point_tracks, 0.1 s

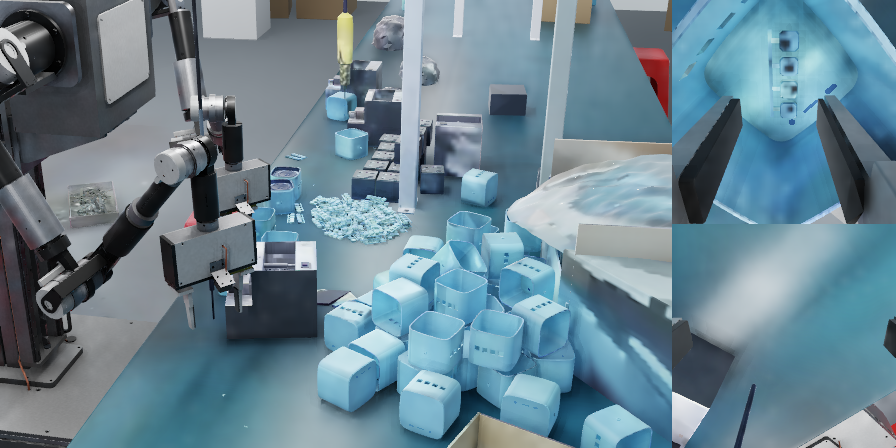R -206 151 1545, 2 90 43, -82 26 -52, 82. L -214 31 1949, -1 91 42, -80 24 -55, 30. Camera 881, 0 -91 -41
0: (209.9, 250.1, 1.493)
1: (241.4, 303.5, 1.571)
2: (188.5, 322.1, 1.519)
10: (234.5, 187.0, 1.899)
11: (226.4, 241.5, 1.936)
12: (246.4, 235.6, 1.963)

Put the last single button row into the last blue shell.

0: (210.0, 250.0, 1.493)
1: (241.4, 303.5, 1.571)
2: (188.5, 322.1, 1.519)
10: (242.2, 163.4, 1.880)
11: (233.8, 219.2, 1.915)
12: (254.1, 213.8, 1.942)
